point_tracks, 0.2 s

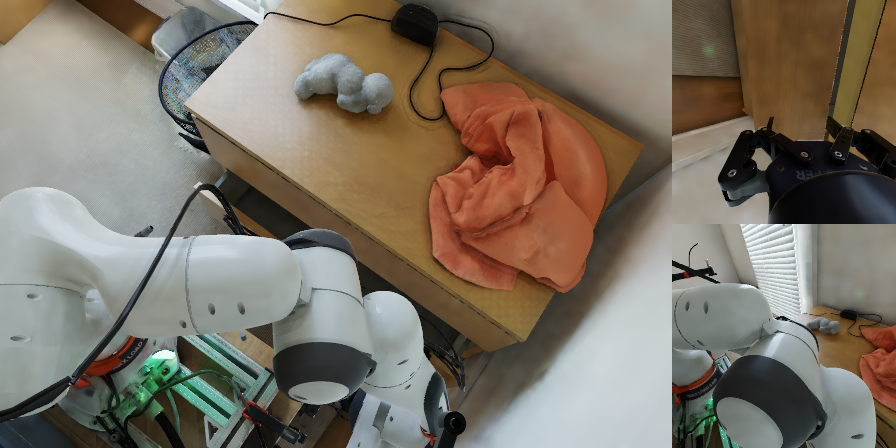R 187 316 1220, 42 -37 83, 39 -76 -53, 88. Camera 938, 0 -33 -94
0: (400.4, 393.4, 1.120)
1: (406.0, 374.8, 1.248)
2: (427.9, 345.6, 1.191)

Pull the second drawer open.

0: (390.0, 412.2, 1.092)
1: (389.0, 404.9, 1.220)
2: (414.3, 370.1, 1.190)
